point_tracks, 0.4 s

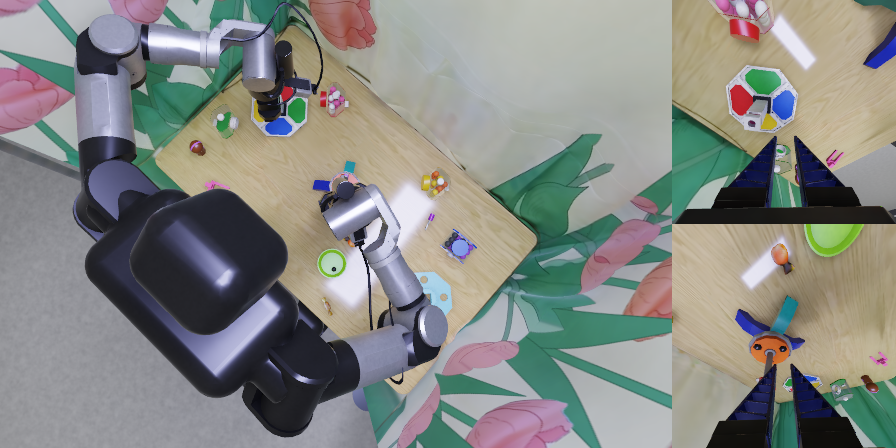R 8 -78 1122, -8 -13 99, -95 32 -4, 22. L -174 -302 1156, -1 14 99, 10 98 -14, 28. Camera 1235, 0 -13 -99
0: (343.8, 197.0, 1.003)
1: (346.8, 191.4, 1.123)
2: (331.5, 196.5, 1.121)
10: (264.3, 91.5, 1.037)
11: (272.0, 120.0, 1.152)
12: (270.5, 103.2, 1.159)

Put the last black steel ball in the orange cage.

0: (350.6, 201.3, 0.989)
1: (352.1, 192.7, 1.107)
2: (337.5, 199.8, 1.107)
10: (260.7, 110.9, 1.026)
11: (269.1, 138.1, 1.141)
12: (266.0, 121.5, 1.148)
